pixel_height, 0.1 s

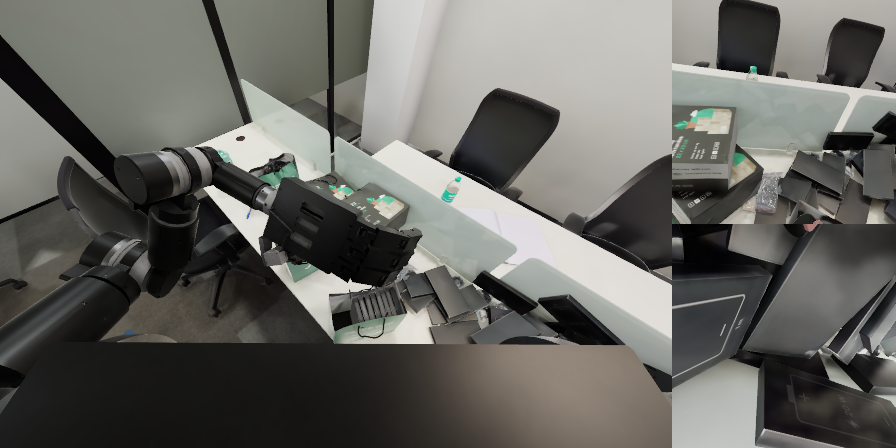R 724 762 18, -66 75 -7, -13 -2 99, 102, tips -35 87 165, 25 195 216, 23 222 191, 22 241 160. L 26 407 246, 25 89 -38, -96 19 -18, 102, tips -30 -94 162, 20 -202 202, 16 -227 177, 15 -245 146. Base. Camera 947, 0 81 59, 100 0 0

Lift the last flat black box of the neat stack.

R598379177499499500499t500500500i500500500m499500500r499500500 L349245540500500500499t500499499i500500500m500500500r500500500 B500500500
